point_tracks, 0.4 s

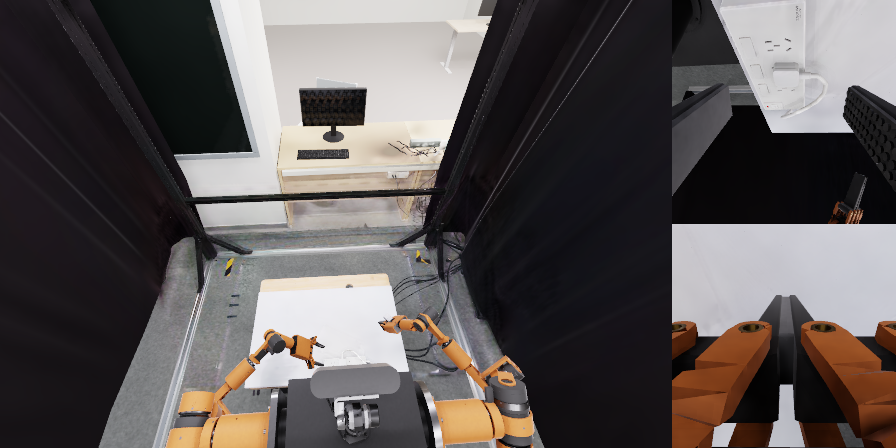R 225 494 1363, -31 30 90, 77 -49 42, 0. L -62 618 1285, 62 53 58, 3 -75 66, 71. Camera 1511, 0 -65 -76
0: (393.4, 324.2, 1.254)
1: (380.0, 324.7, 1.359)
2: (382.8, 322.1, 1.367)
10: (305.2, 349.2, 1.216)
11: (323.4, 345.9, 1.315)
12: (322.1, 366.7, 1.255)

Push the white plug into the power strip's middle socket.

0: (393.8, 324.1, 1.256)
1: (380.4, 324.6, 1.360)
2: (383.3, 322.1, 1.368)
10: (304.7, 348.8, 1.215)
11: (323.0, 345.3, 1.314)
12: (321.7, 366.4, 1.254)
